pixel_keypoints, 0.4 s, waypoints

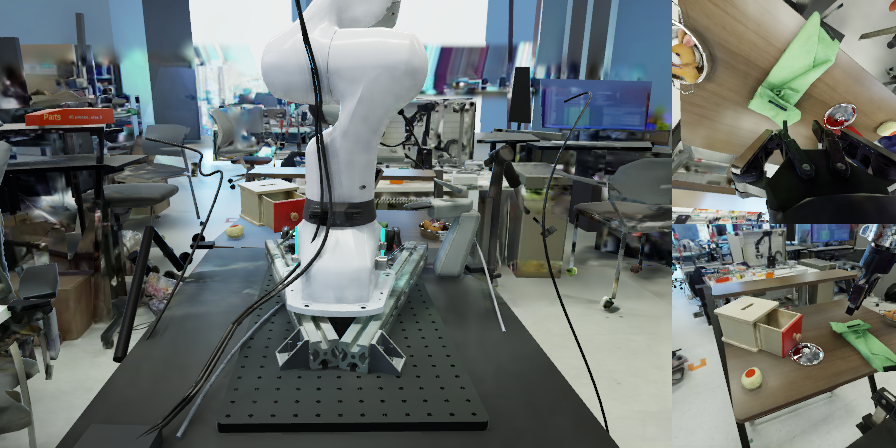R 51 -72 1396, -13 88 45, -92 6 -38, 44. Camera 413, 0 -96 -27

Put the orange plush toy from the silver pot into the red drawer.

R580392532589456501565456511
